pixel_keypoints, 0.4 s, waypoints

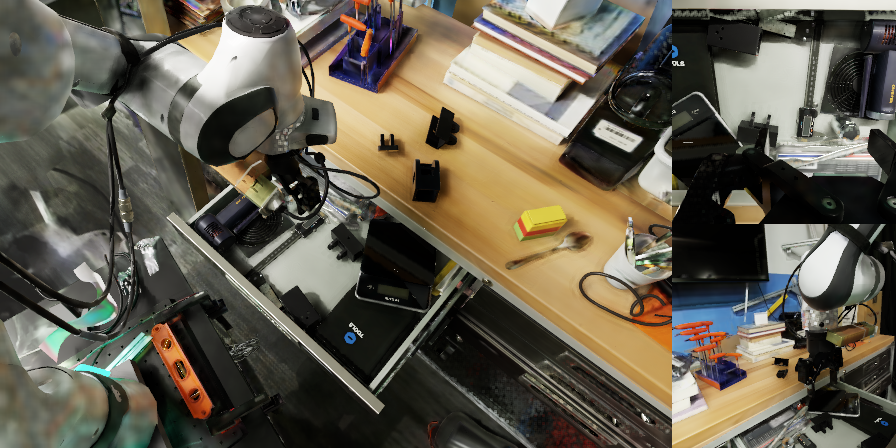R -89 -47 754, -2 50 87, -75 -58 32, 88. Camera 1052, -2 -47 -88

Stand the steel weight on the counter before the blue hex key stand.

R443395501470486502429436500
